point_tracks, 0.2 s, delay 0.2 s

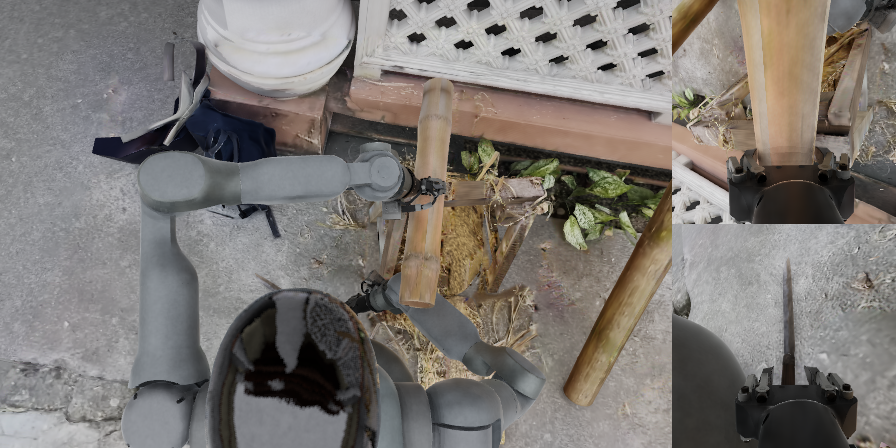R -6 286 1371, -66 36 66, 48 -47 74, 44. L 226 -77 1054, 52 4 85, -86 5 52, 76. Camera 1428, 1 -38 -92
0: (360.4, 305.1, 1.291)
1: (329.1, 320.5, 1.347)
2: (339.0, 307.8, 1.394)
10: (410.2, 186.8, 0.951)
11: (409.9, 194.0, 1.079)
12: (448.1, 190.7, 1.029)

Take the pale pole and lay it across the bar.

0: (360.5, 305.0, 1.291)
1: (329.2, 320.3, 1.347)
2: (339.0, 307.8, 1.394)
10: (410.2, 186.8, 0.953)
11: (405.7, 194.3, 1.086)
12: (451.7, 190.5, 1.027)
